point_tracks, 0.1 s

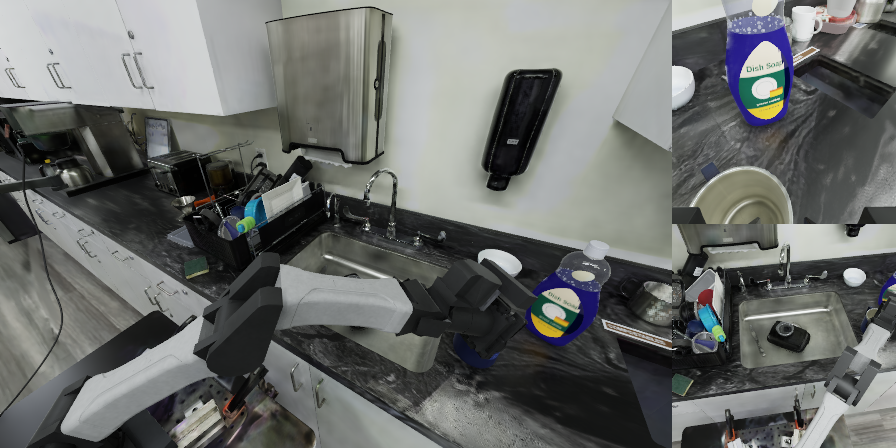R 312 231 506, 87 28 41, 24 50 -83, 36. Camera 721, -3 -85 -52
0: (451.3, 333.5, 0.456)
1: (481.9, 327.8, 0.529)
2: (503.0, 352.6, 0.483)

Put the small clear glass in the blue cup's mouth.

0: (452.6, 305.3, 0.425)
1: (488.4, 297.9, 0.494)
2: (512.2, 321.2, 0.448)
